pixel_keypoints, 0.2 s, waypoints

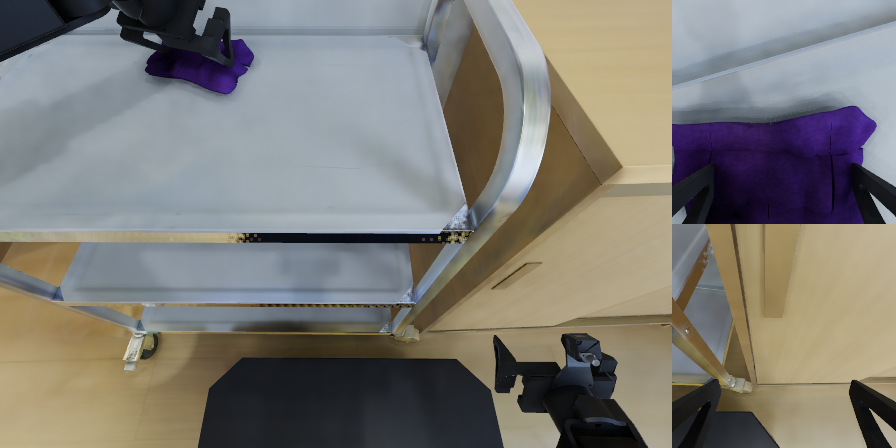R 308 188 470, 8 -44 90, 99 -6 -12, 99. L -213 -265 464, 13 10 99, 96 26 -15, 100. Base. Camera 289, 0 -51 -86

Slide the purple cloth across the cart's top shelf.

R743794500656678499733677501 L280146500379254502314237499
